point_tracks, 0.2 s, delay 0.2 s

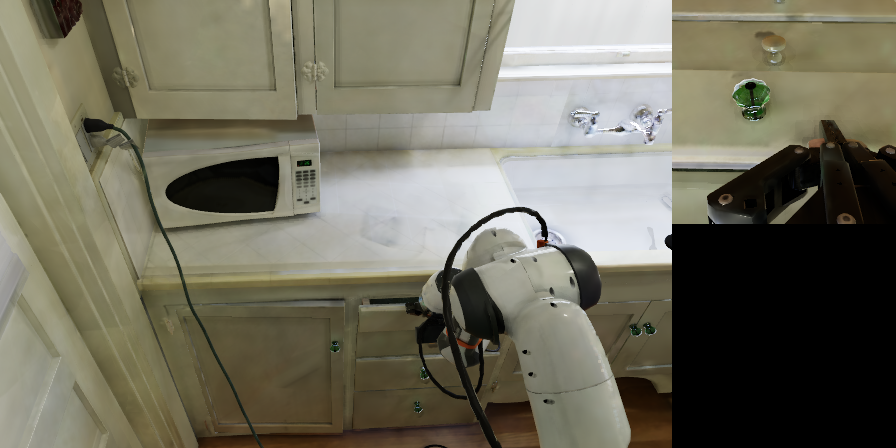R 242 242 1446, -1 34 94, -100 4 -3, 0. Camera 1064, 0 -73 -69
0: (432.8, 303.9, 1.333)
1: (428.4, 312.6, 1.446)
2: (421.1, 313.0, 1.445)

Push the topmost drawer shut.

0: (430.4, 297.8, 1.359)
1: (425.6, 305.3, 1.473)
2: (418.5, 305.6, 1.472)
